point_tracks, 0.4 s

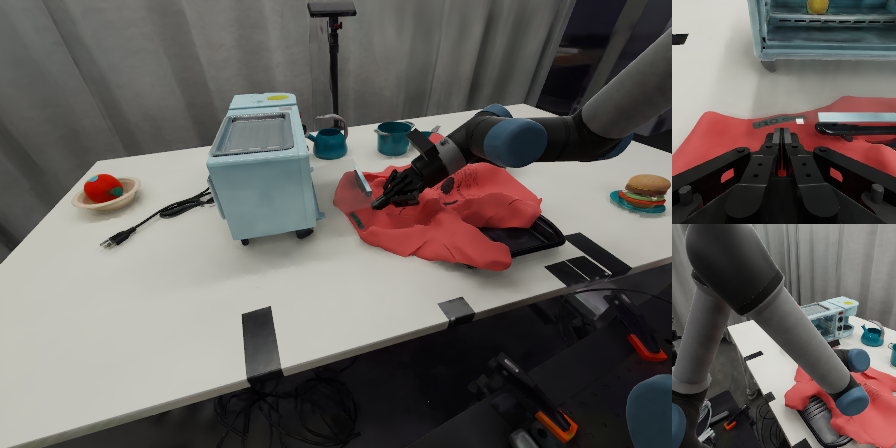R 101 -47 632, -79 56 27, -17 -62 77, 1. Camera 407, -4 -78 -63
0: (424.9, 172.2, 0.599)
1: (381.1, 206.3, 0.624)
2: (378.4, 201.2, 0.640)

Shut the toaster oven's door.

0: (423.6, 172.9, 0.599)
1: (379.7, 206.8, 0.624)
2: (377.1, 201.9, 0.639)
